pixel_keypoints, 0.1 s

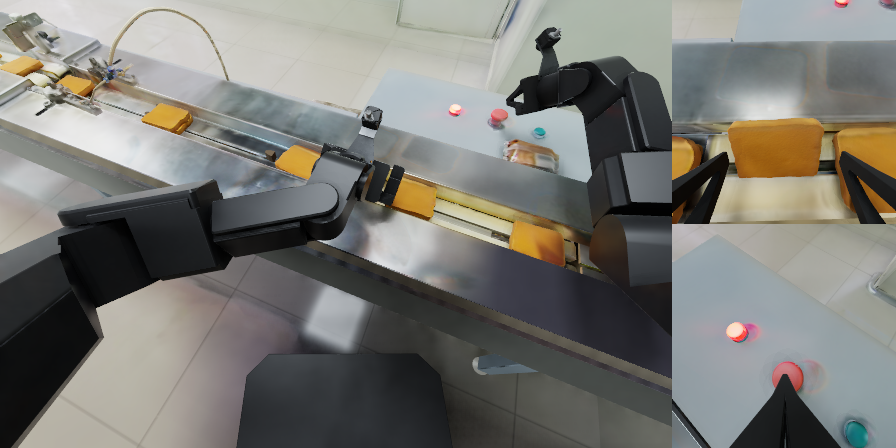R 395 -278 612, -20 -22 96, 96 -25 14, 0. L 57 -101 531, 29 -23 93, 91 35 -20, 99. Base. Camera 458, 0 -51 -86

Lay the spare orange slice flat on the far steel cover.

R727296500 L513428507558438507498409507 B500500500
